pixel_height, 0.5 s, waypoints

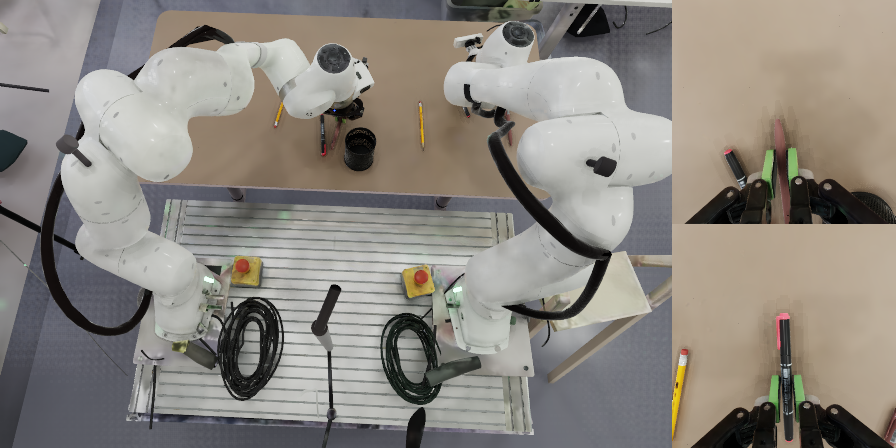R 367 1086 741, -6 98 20, 96 0 29, 10. L 15 1085 677, 6 98 20, 96 0 -27, 9. Camera 1116, 0 95 31, 100 0 0

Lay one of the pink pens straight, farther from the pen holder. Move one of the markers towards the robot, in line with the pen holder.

R464095047500500500490 L341114047499500500491
